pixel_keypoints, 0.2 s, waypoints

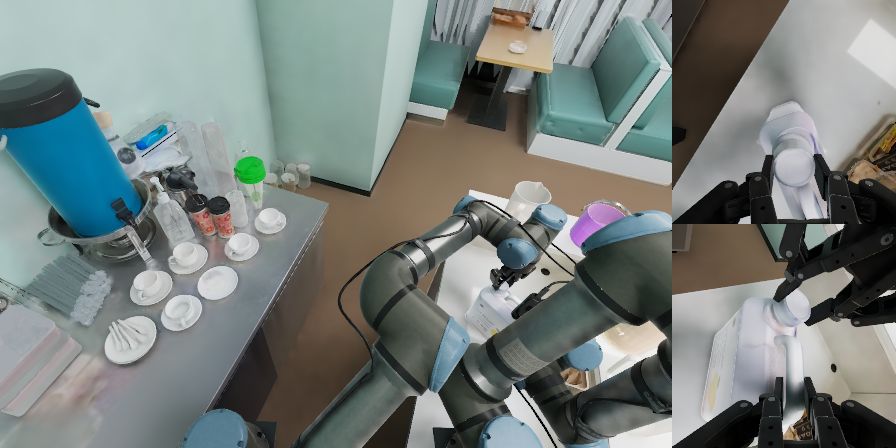R 572 257 1024, 15 -7 99, 66 -73 -16, 22. L 522 190 1066, -2 67 75, 97 -17 18, 42. Camera 1114, 2 -67 -75

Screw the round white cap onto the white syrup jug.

R706648500685631499692623501 L681557500669589497661591503
